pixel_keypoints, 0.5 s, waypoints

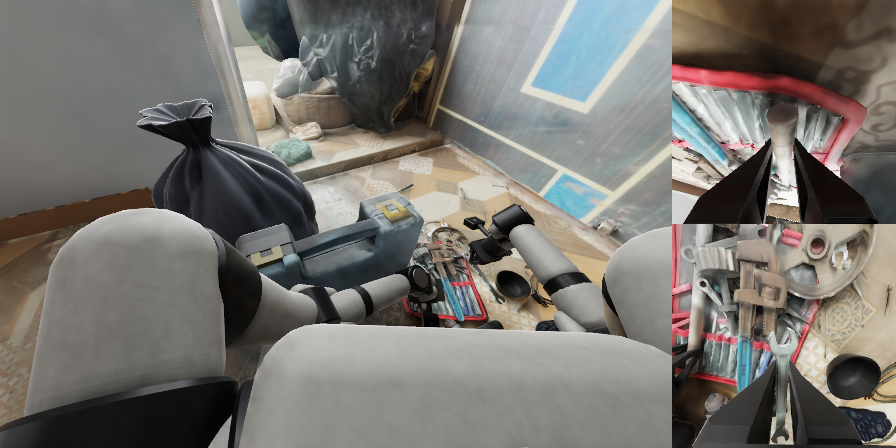R 443 118 725, -4 56 83, 96 -20 18, 13. L 278 234 748, 17 43 89, -99 8 15, 21. Base. Camera 733, 0 -69 -73

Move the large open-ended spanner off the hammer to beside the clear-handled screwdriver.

R682549462653575469659574464 L590596500579606499588605501 B500500500
